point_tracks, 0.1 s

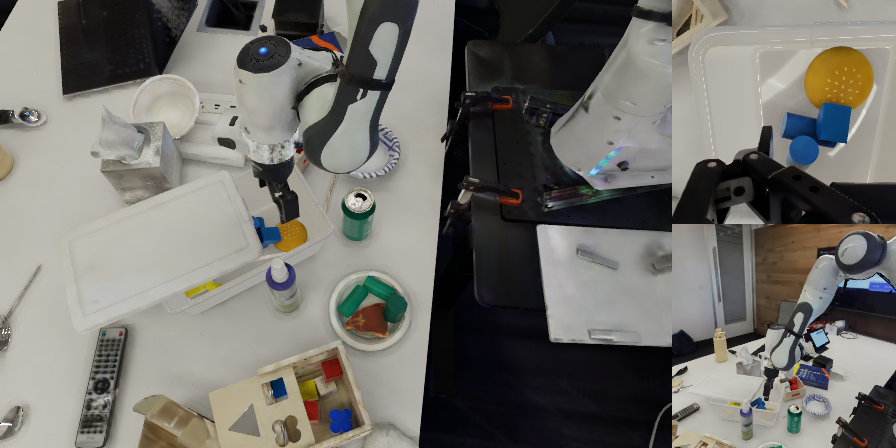R -114 -39 901, -6 51 86, 49 76 -42, 88. Camera 894, 0 -45 -89
0: (272.1, 163.5, 0.798)
1: (263.1, 182.4, 0.924)
2: (288.3, 225.1, 0.878)

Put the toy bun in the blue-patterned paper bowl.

0: (272.4, 164.0, 0.798)
1: (263.5, 182.9, 0.924)
2: (288.9, 225.6, 0.878)
